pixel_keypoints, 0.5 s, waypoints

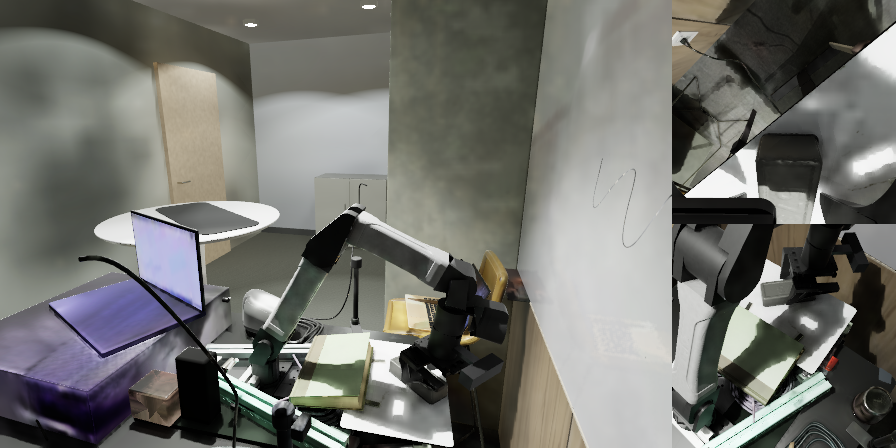R 172 312 810, -10 92 38, -82 14 -56, 74. Camera 585, 0 -97 -25

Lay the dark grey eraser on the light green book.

R590654501592712499564733504
